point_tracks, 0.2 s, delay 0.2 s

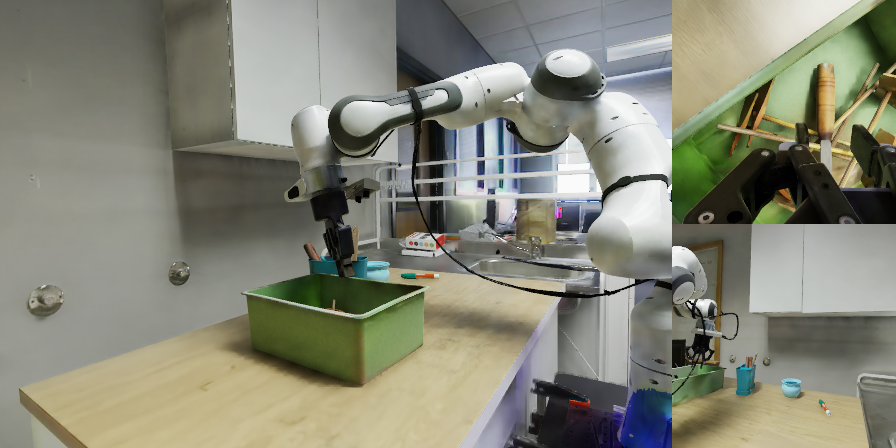R 20 99 801, 24 97 -5, 24 -11 -96, 38. Camera 292, -4 -100 -6
0: (331.9, 215.5, 0.808)
1: (342.1, 271.3, 0.829)
2: (349.6, 271.4, 0.773)

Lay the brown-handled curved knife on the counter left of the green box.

0: (341.6, 246.6, 0.789)
1: (351.9, 302.9, 0.810)
2: (360.1, 305.4, 0.754)
